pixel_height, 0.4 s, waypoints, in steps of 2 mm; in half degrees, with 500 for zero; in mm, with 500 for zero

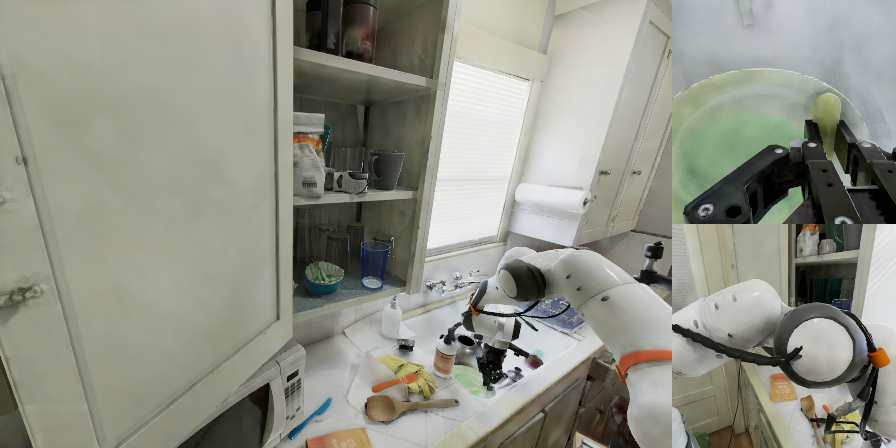R 629 846 835, -9 98 -20, 21 -17 -96, 17. Camera 943, 1 26 97, 100 -5 0

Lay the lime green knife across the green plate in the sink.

R488386048500501500486
